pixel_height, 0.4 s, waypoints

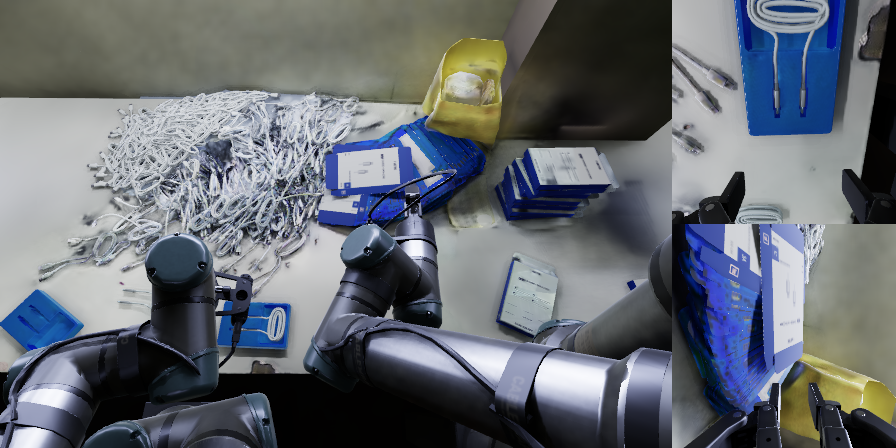R 168 632 401, 11 32 94, -18 -93 33, 30. L -263 697 148, -21 98 -3, -3 -4 -100, 88. Camera 757, 0 89 46, 100 0 0

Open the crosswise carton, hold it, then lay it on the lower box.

R409200108495499501499 L204317060500500500500
